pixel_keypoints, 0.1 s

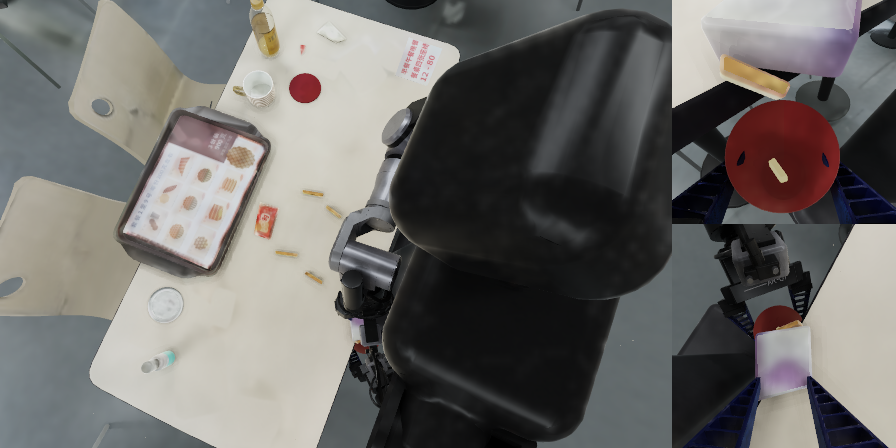R 62 229 870, 7 62 78, -99 14 -3, 47. L 76 308 976, -38 -67 64, 89 -44 7, 78. Camera 928, 0 -16 -99

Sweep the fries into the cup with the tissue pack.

R520604479533635481510640481 L548727500542655500513677500
